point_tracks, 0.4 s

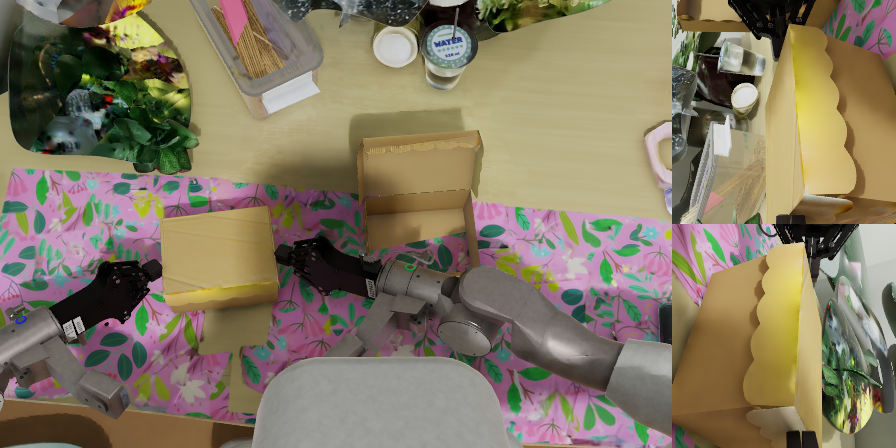R -68 38 1195, -89 -24 38, -12 -68 -73, 1. L -226 56 1183, 77 -47 44, 1 69 72, 1. Camera 1221, 0 -34 -94
0: (368.5, 279.7, 1.150)
1: (283.8, 259.7, 1.203)
2: (281.2, 249.0, 1.188)
10: (69.9, 318.0, 1.130)
11: (156.4, 274.4, 1.190)
12: (154.1, 263.6, 1.175)

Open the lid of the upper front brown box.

0: (369.2, 258.3, 1.121)
1: (277.3, 247.1, 1.164)
2: (277.8, 231.0, 1.156)
10: (57.4, 293.0, 1.106)
11: (153.6, 260.0, 1.157)
12: (148.2, 244.4, 1.148)
